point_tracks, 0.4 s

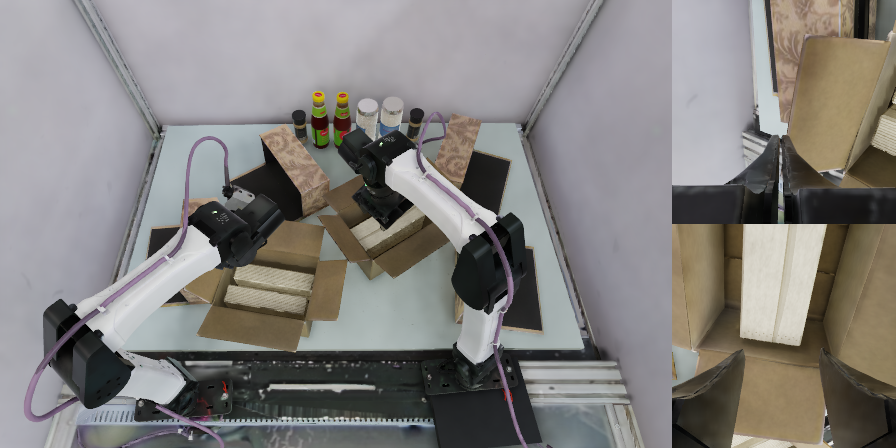R 93 -16 905, 22 25 94, 67 67 -34, 54. L -274 57 821, -55 -9 83, 77 33 55, 0. Camera 951, -1 -50 -86
0: (370.0, 200.3, 0.792)
1: (366.3, 206.0, 0.918)
2: (389.5, 227.9, 0.893)
10: (219.0, 262.6, 0.721)
11: (204.9, 253.8, 0.826)
12: (195.5, 250.9, 0.815)

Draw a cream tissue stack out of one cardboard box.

0: (369.9, 197.9, 0.797)
1: (374.4, 206.5, 0.920)
2: (394.4, 229.9, 0.886)
